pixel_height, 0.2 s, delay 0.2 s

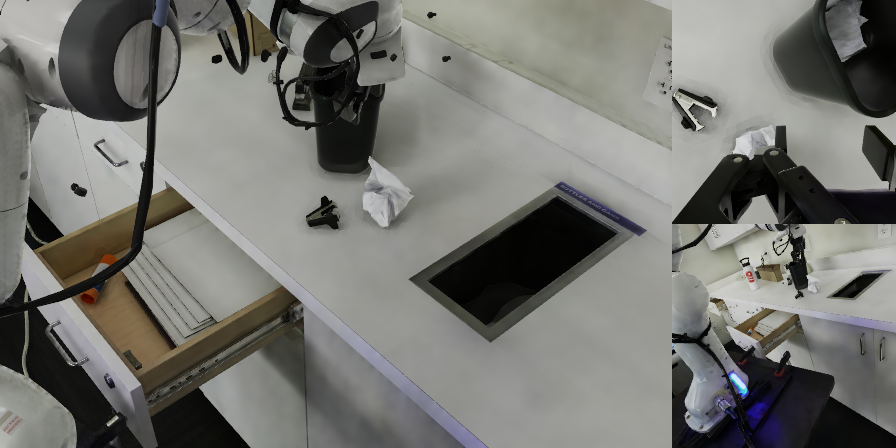R 43 659 1045, -1 91 41, 56 -34 76, 59. Camera 849, 0 66 75, 100 0 0

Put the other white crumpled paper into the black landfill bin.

R372136152485505505501
